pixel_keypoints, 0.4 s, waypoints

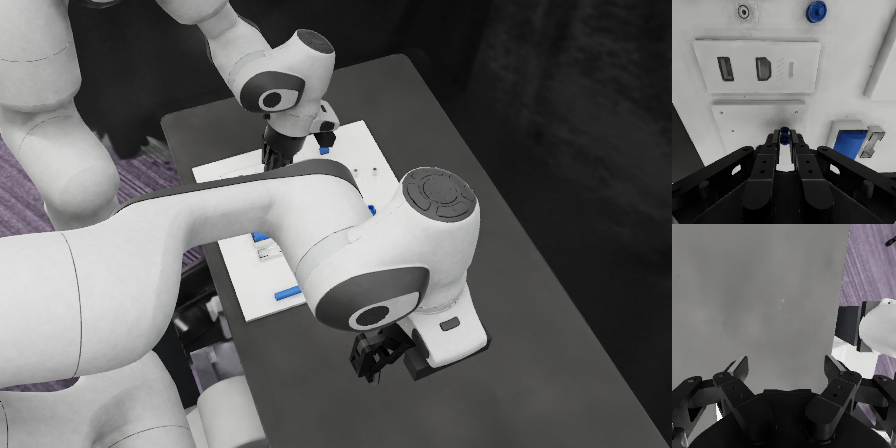R 87 174 907, -2 62 79, -91 32 -27, 85. L -130 -79 1413, -29 68 67, 37 72 -58, 11. Camera 1140, 0 -59 -80

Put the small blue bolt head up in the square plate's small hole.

L442376498434449505431439500
